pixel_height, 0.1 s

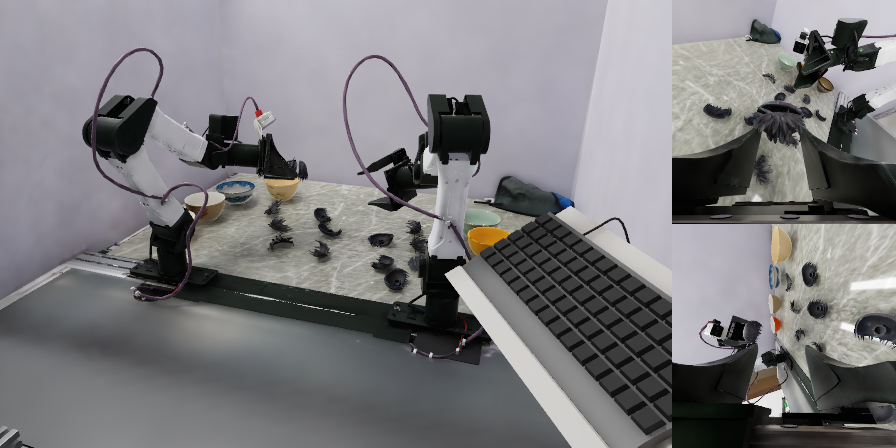R 87 427 1222, -63 32 70, 34 93 -12, 78. L -111 398 1245, 98 13 18, 21 -39 -89, 60. Camera 592, 0 40 92, 100 0 0

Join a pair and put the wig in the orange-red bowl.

R376190152502497476501 L273182167481475518493
